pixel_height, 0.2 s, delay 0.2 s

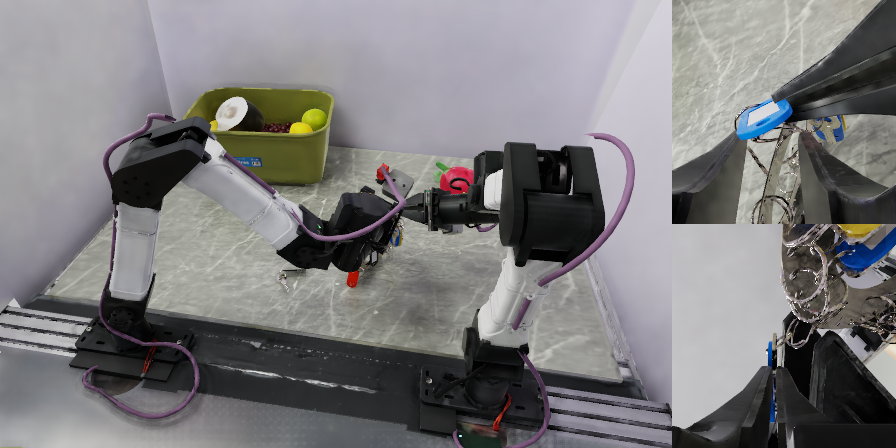R 111 535 712, -84 37 40, -3 71 -71, 3. L 82 552 703, 41 15 90, 87 25 -43, 30. Camera 705, 0 62 78, 100 0 0

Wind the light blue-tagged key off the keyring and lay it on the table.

R393211169500508500497 L379219154505493497499
